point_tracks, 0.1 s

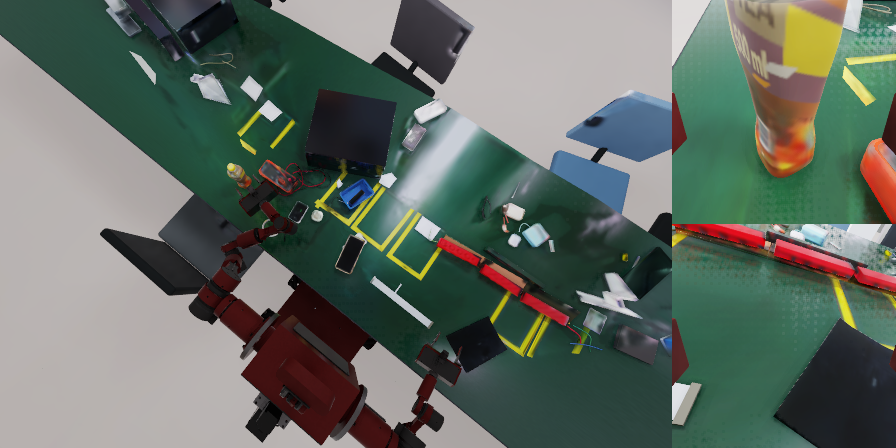R 473 497 1268, 59 -64 49, 81 46 -37, 92. L -411 -181 1397, -62 -62 48, 75 -65 13, 92. Camera 1472, 0 -19 -98
0: (436.7, 367.6, 1.209)
1: (436.7, 334.7, 1.289)
2: (461.8, 350.9, 1.247)
10: (260.0, 200.0, 1.340)
11: (256.3, 177.2, 1.405)
12: (237.3, 192.5, 1.390)

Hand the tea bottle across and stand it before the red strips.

10: (258.2, 197.5, 1.342)
11: (254.6, 174.9, 1.406)
12: (235.6, 190.2, 1.391)
